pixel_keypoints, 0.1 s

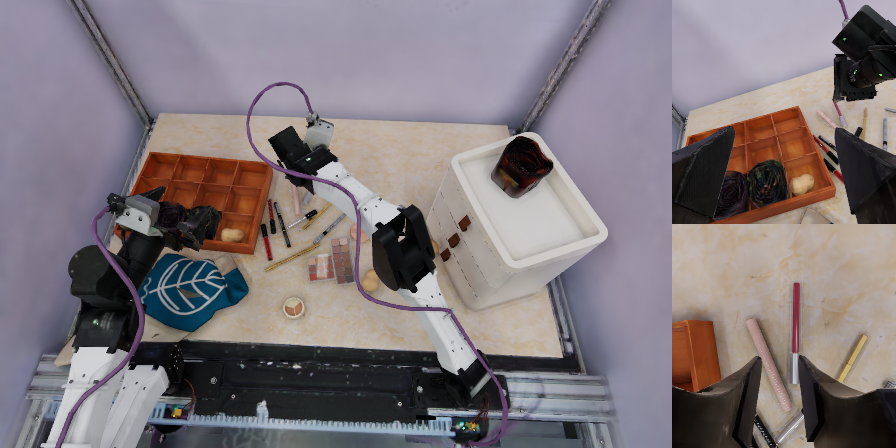R -77 -131 998, 5 -29 96, 95 32 5, 33. L -287 -42 716, 37 -86 36, 93 38 -4, 89. Camera 894, 1 -50 -87

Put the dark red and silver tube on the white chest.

R466450557464434551479441550 L313551500
